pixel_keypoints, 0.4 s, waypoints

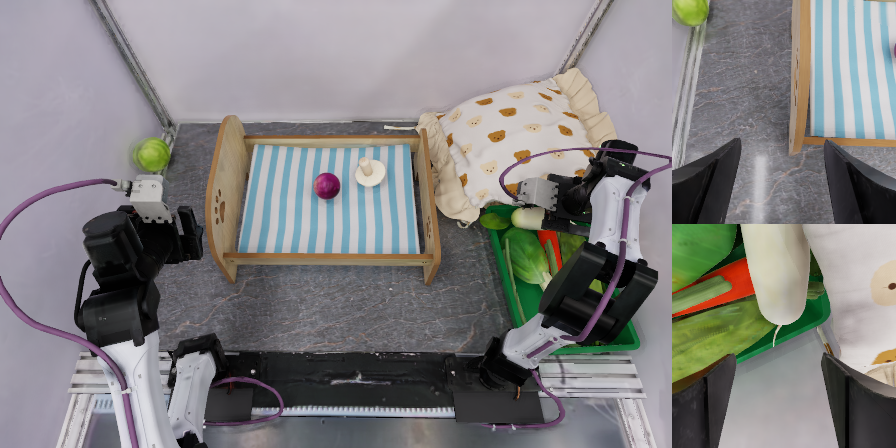R 531 -23 914, 7 17 98, 19 -97 15, 71. L -289 9 751, 3 -56 83, 100 0 -3, 67. Camera 949, -3 -50 -87

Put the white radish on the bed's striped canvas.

R765468508732516507735453507 L319571500369507500321507500
